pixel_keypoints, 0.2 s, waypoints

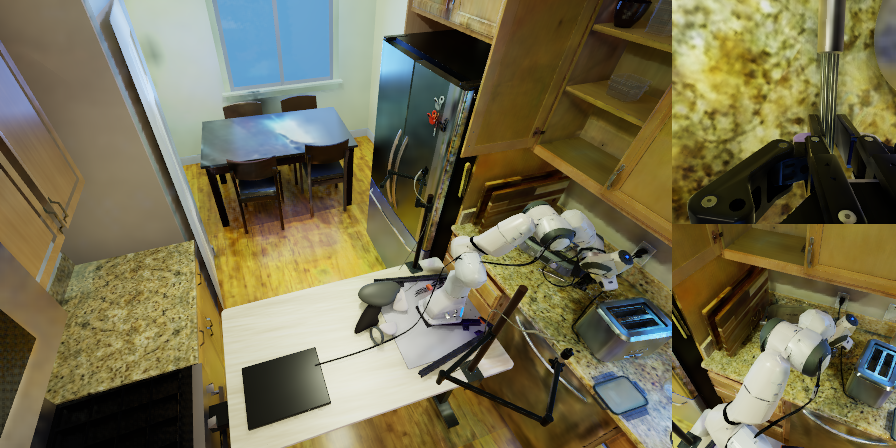R 1216 310 1717, 1 50 87, 59 -70 40, 12. Camera 1411, 0 -74 -67

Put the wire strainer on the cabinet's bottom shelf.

R741569504725583506727579503
